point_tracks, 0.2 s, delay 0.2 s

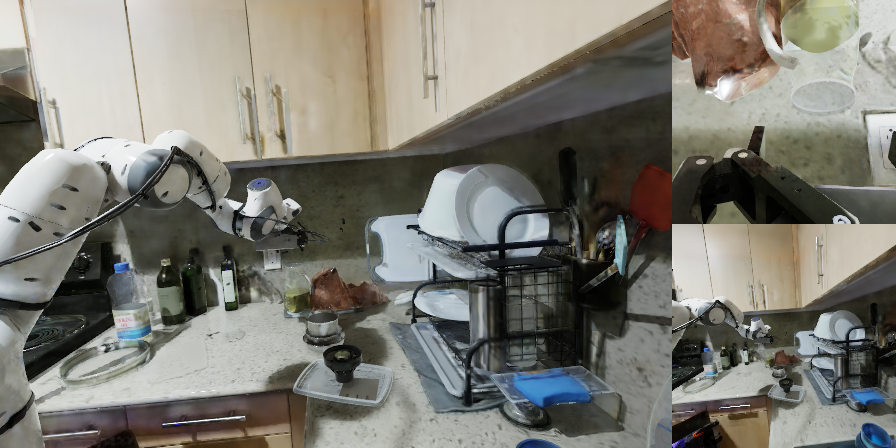R -167 96 1201, 15 61 78, -99 7 14, 87. Camera 481, -7 -99 -11
0: (281.4, 230.6, 1.108)
1: (304.8, 249.4, 1.194)
2: (276.5, 251.0, 1.208)

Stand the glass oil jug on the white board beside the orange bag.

0: (280.3, 231.2, 1.106)
1: (303.3, 250.1, 1.192)
2: (274.7, 251.7, 1.205)
